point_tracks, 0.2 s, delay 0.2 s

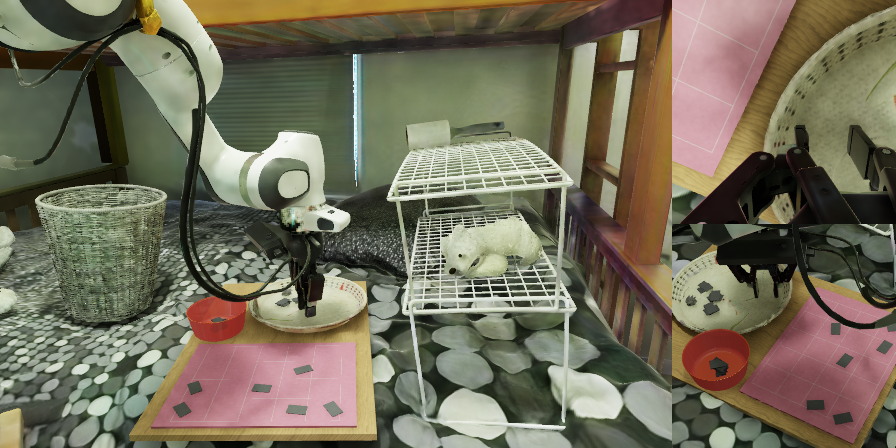R -58 167 916, 2 96 27, -42 -23 88, 36. Camera 488, -4 -95 -29
0: (304.3, 250.5, 0.884)
1: (311.9, 312.9, 0.891)
2: (301.9, 302.0, 0.940)

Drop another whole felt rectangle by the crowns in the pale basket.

0: (302.4, 272.6, 0.757)
1: (314.2, 343.5, 0.771)
2: (303.4, 328.0, 0.820)
